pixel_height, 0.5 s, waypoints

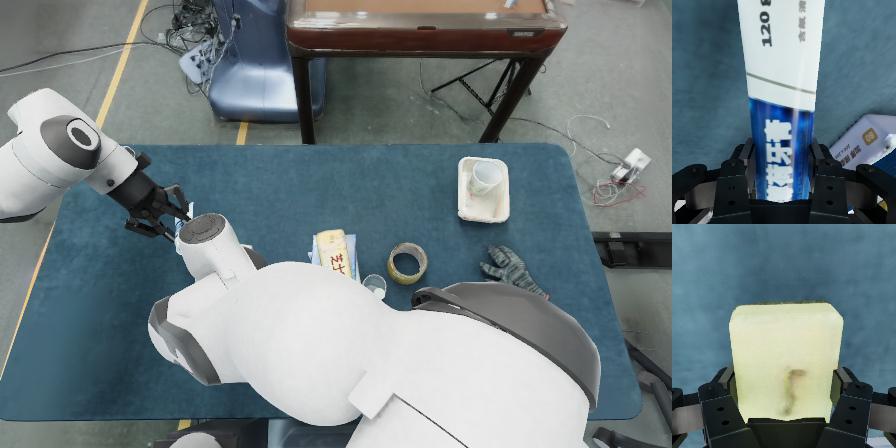R -206 801 109, -2 95 -30, 100 -1 -7, 57. L -336 707 293, 47 81 -35, 80 -23 55, 33. Camera 875, 0 92 40, 100 0 0

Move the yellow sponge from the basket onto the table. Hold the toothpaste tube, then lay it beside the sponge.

R246327028500500500501 L183231172490493497467
